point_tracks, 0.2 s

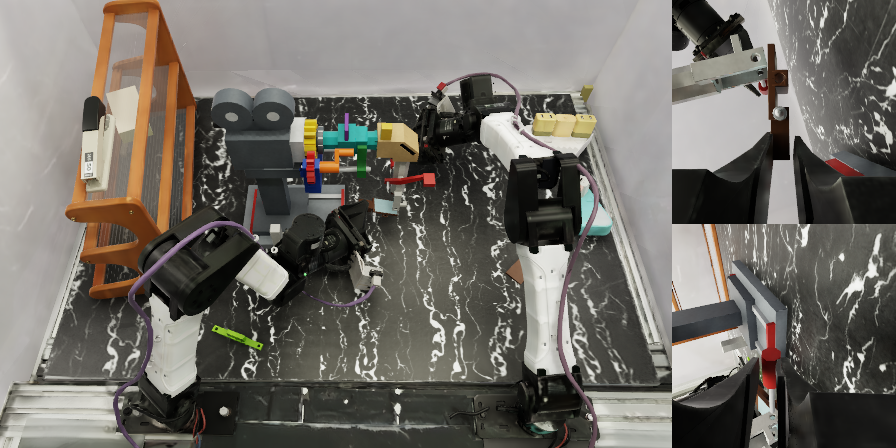R 131 -146 1071, -85 8 52, 50 46 74, 13. L 54 -27 1007, 79 -38 49, -23 54 81, 13. Camera 921, -4 -52 -85
0: (453.1, 145.9, 1.008)
1: (394.9, 150.7, 1.058)
2: (401.3, 159.5, 1.083)
10: (314.7, 234.0, 0.949)
11: (361.0, 214.9, 1.021)
12: (365.6, 205.6, 0.994)

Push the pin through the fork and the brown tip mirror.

0: (453.1, 145.9, 1.008)
1: (396.2, 152.4, 1.063)
2: (400.0, 157.7, 1.078)
10: (315.1, 227.8, 0.946)
11: (363.4, 206.4, 1.009)
12: (366.0, 200.8, 0.992)
